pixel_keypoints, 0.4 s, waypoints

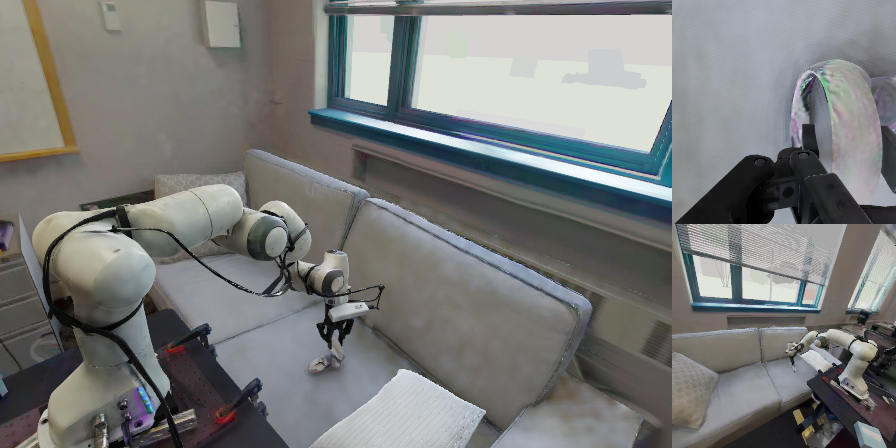R -3 429 1322, -1 98 22, -90 9 -42, 35. Camera 1036, 3 -90 -44

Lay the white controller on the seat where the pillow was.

R499633500509674504489682495
